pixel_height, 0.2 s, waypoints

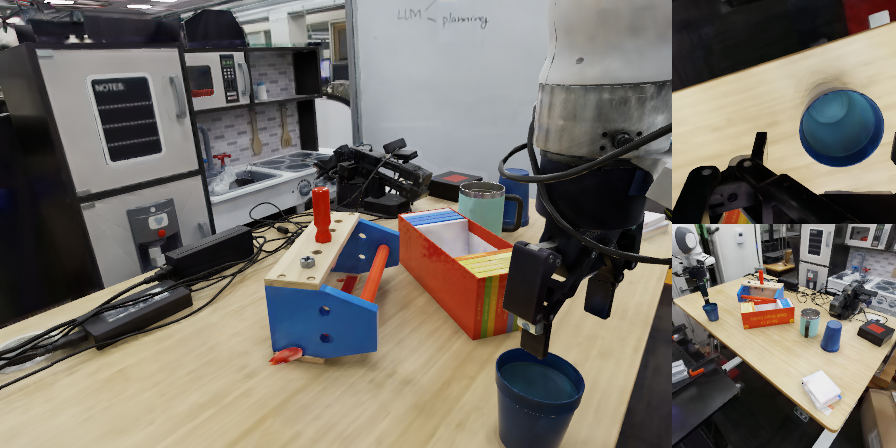R 197 236 315, 2 100 0, -86 2 -51, 88. Camera 360, -2 36 93, 100 5 0

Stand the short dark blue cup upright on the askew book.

R546342117499502502501
